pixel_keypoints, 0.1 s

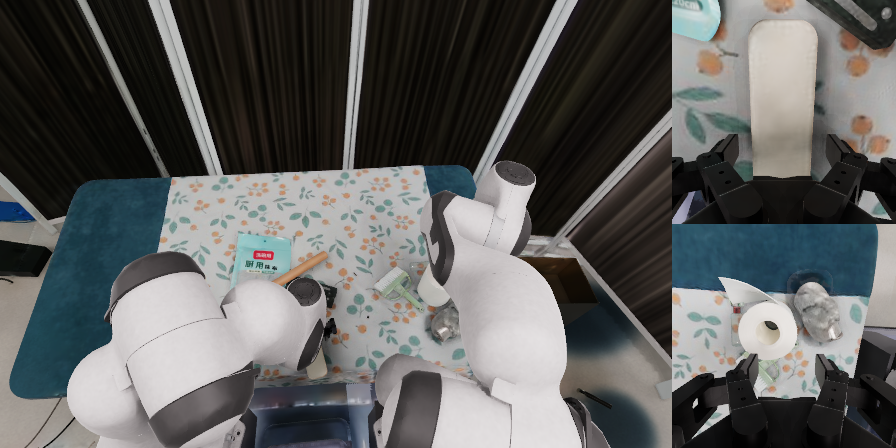R 303 90 967, -3 55 84, 14 83 -54, 52. L -70 315 1079, -2 55 84, 96 -21 16, 78. Camera 1104, 3 -55 -83

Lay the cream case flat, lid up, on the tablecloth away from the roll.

R640516500620538498629573502 L473651501492666501457680501
